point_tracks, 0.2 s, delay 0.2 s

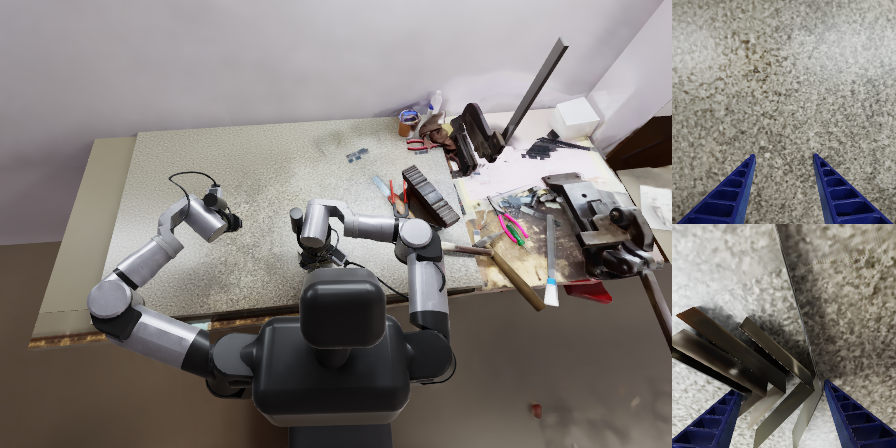R -71 120 1183, 0 47 88, -51 76 -40, 67. L -354 11 1147, -4 5 100, 99 -11 5, 50. Camera 1120, -1 -47 -88
0: (312.9, 244.4, 1.077)
1: (321.9, 249.0, 1.200)
2: (308.2, 269.5, 1.165)
10: (218.3, 225.6, 1.027)
11: (239.6, 226.1, 1.149)
12: (218.4, 228.4, 1.145)

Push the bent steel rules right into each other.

0: (310.3, 248.5, 1.071)
1: (317.2, 256.2, 1.188)
2: (308.4, 269.4, 1.166)
10: (218.3, 225.5, 1.027)
11: (239.6, 226.1, 1.149)
12: (218.3, 228.4, 1.145)
